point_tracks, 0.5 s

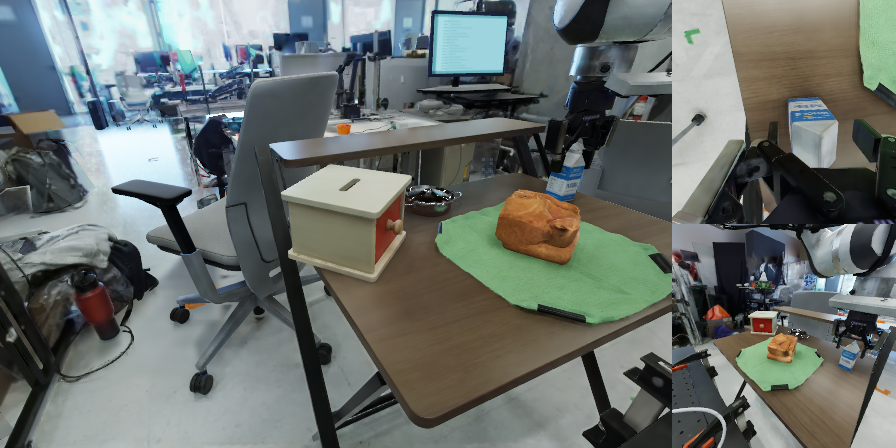R 474 -113 662, 2 90 43, -96 15 -26, 72. Camera 281, -2 -89 -46
0: (588.7, 105.3, 0.610)
1: (587.3, 165.7, 0.674)
2: (552.3, 170.4, 0.650)

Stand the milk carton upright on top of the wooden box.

0: (586.2, 108.0, 0.616)
1: (584.6, 167.2, 0.681)
2: (549.5, 172.1, 0.659)
